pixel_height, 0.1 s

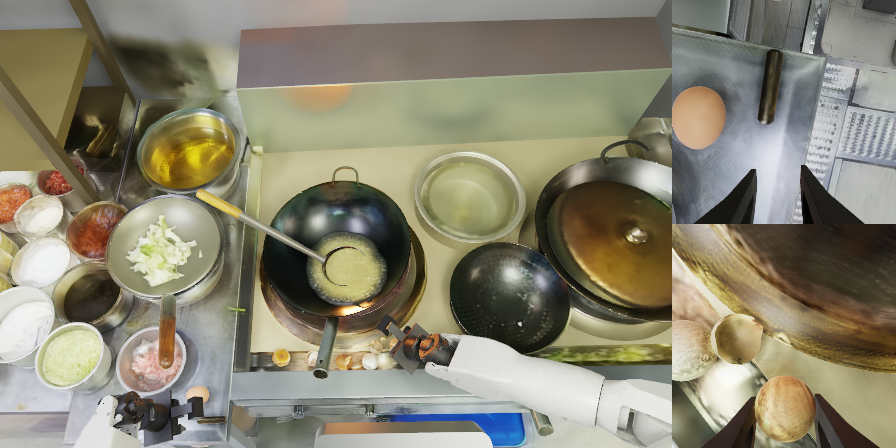R 125 1330 408, -34 87 36, 60 -10 80, 34. L -381 1264 213, 27 96 5, 18 0 -98, 28. Camera 1372, -2 87 50, 100 2 0

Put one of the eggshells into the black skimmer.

R400345042500501498498 L180423108500500500501
